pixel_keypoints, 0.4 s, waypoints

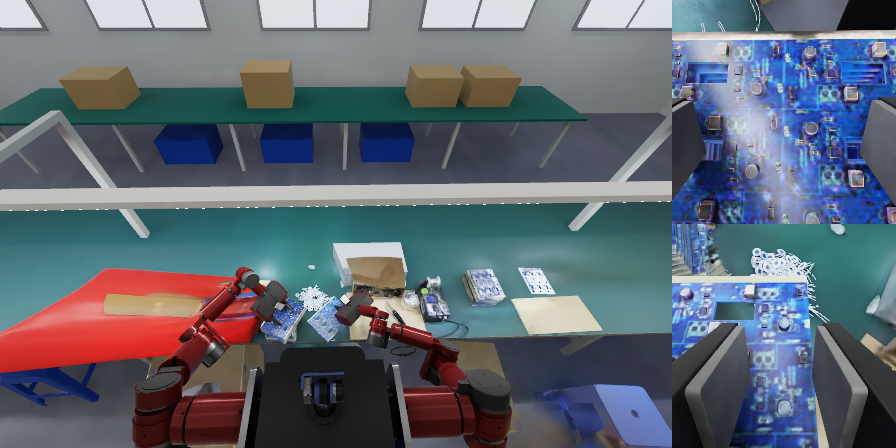R 22 362 1231, -51 13 85, 69 -52 50, 29. L -232 404 1222, 51 74 44, -45 66 -60, 72. Camera 1318, 1 -69 -73

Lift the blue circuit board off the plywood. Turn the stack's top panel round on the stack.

R520626500502625503508617497 L429599462441638466452614461
